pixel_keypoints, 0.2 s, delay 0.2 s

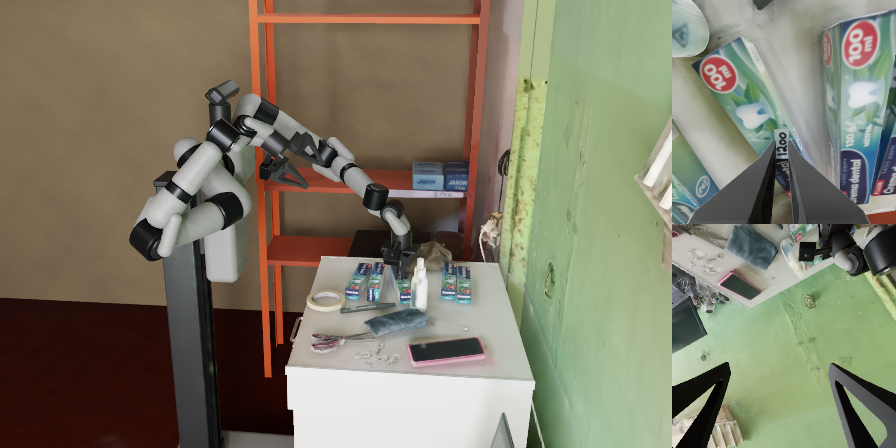R -57 -121 1572, 78 61 14, 38 -64 67, 89. L 180 146 1856, -1 94 34, -94 -12 32, 11. Camera 819, 0 -94 -34

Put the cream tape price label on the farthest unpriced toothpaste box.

L565518500551574503576580496
